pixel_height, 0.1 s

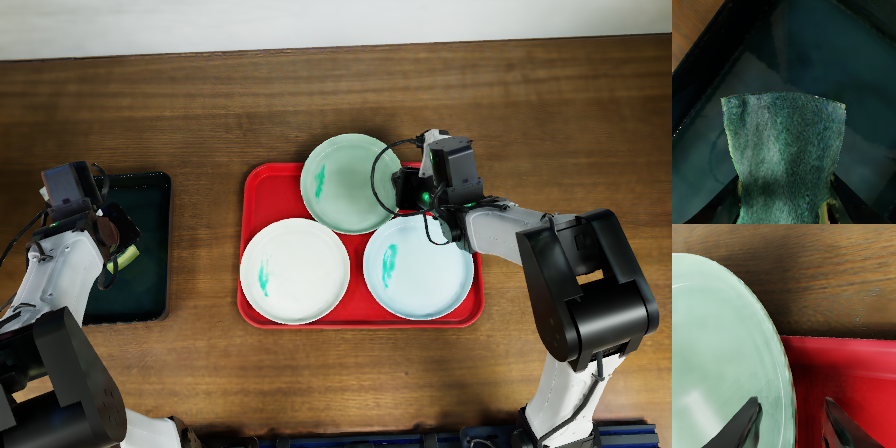R 105 880 429, -36 71 60, 92 37 11, 29. L -383 836 306, -30 90 33, 76 2 65, 37. Camera 916, -1 93 37, 100 2 0

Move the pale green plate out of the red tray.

R404180036500500500499 L123220109506516502463
